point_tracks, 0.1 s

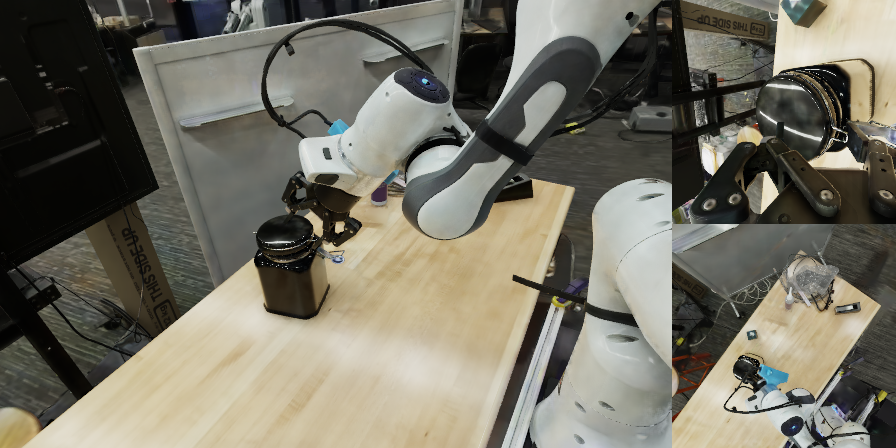R -60 13 705, -48 52 71, 75 66 3, 61. Camera 599, -6 -81 -58
0: (335.0, 193.2, 0.620)
1: (286.3, 216.5, 0.704)
2: (319.8, 246.0, 0.706)

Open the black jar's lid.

0: (331.1, 185.3, 0.616)
1: (282.7, 210.2, 0.699)
2: (316.3, 239.4, 0.701)
